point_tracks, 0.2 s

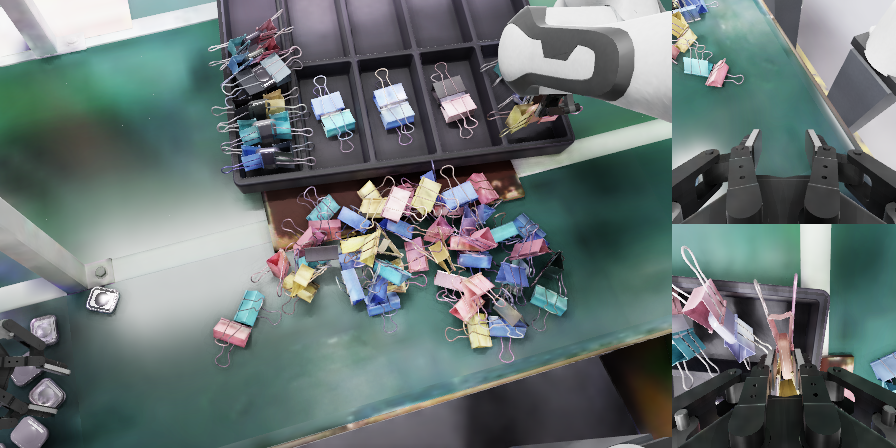R 329 -195 953, 3 35 94, 26 90 -34, 15. L -367 210 759, 62 41 67, -16 90 -40, 40. Camera 936, 0 -37 -93
0: (565.9, 56.8, 0.840)
1: (537.2, 93.3, 0.959)
2: (545.5, 111.7, 0.947)
10: (-51.0, 365.6, 0.679)
11: (40.0, 412.9, 0.747)
12: (56.6, 365.5, 0.771)

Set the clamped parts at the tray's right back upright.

0: (564.6, 68.1, 0.847)
1: (539.6, 104.4, 0.964)
2: (543.7, 115.3, 0.958)
10: (-51.0, 365.7, 0.679)
11: (40.1, 413.0, 0.747)
12: (56.7, 365.6, 0.771)
